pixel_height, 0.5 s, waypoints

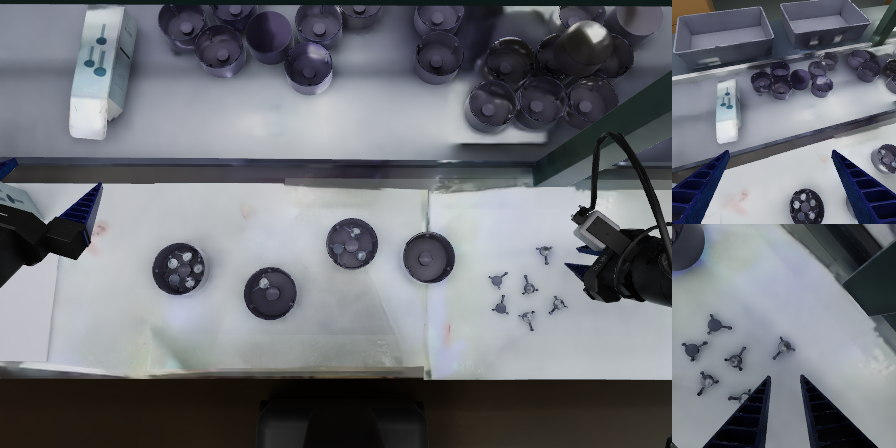R 396 787 69, -26 94 22, 65 0 76, 32. L -319 518 136, 23 59 77, 96 -2 -28, 103. Camera 859, 0 99 16, 100 0 0

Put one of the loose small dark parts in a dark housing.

R549252013500500500499
